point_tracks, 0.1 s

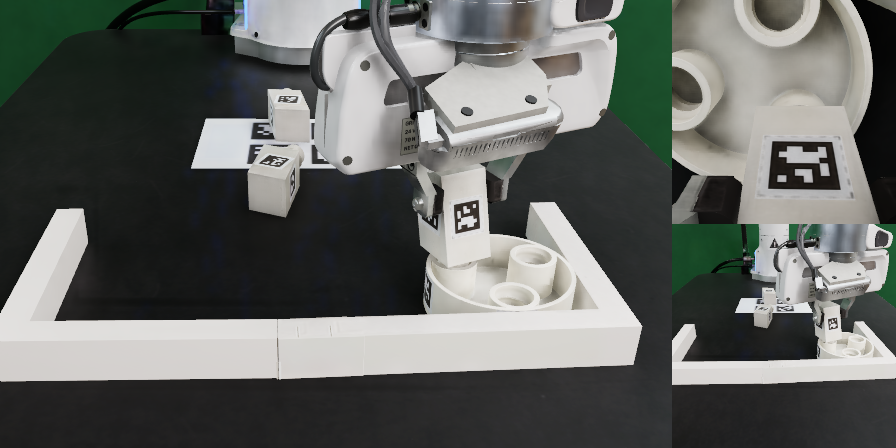R 83 -22 535, -1 88 47, -89 20 -40, 34. Camera 312, 2 -88 -47
0: (478.3, 6.7, 0.479)
1: (494.9, 182.8, 0.546)
2: (426.2, 198.1, 0.525)

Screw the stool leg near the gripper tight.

0: (479.9, 6.5, 0.479)
1: (494.4, 190.3, 0.536)
2: (428.0, 189.7, 0.535)
